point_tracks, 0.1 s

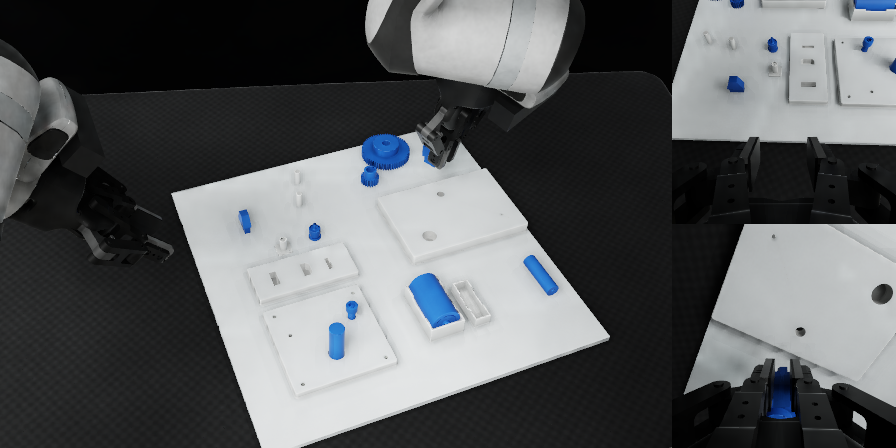R 129 -88 959, -14 58 80, -69 52 -50, 12. L -190 11 817, 58 35 73, 39 67 -63, 34. Camera 700, 0 -70 -72
0: (471.9, 76.9, 0.863)
1: (452.0, 143.8, 0.967)
2: (435.6, 156.4, 0.951)
10: (49.7, 189.8, 0.730)
11: (156.0, 253.3, 0.800)
12: (143.0, 217.1, 0.835)

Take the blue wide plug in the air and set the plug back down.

0: (475.1, 75.1, 0.886)
1: (456.4, 141.9, 0.988)
2: (443.3, 147.7, 0.980)
10: (32.8, 190.7, 0.723)
11: (141.7, 257.0, 0.791)
12: (131.0, 220.2, 0.826)
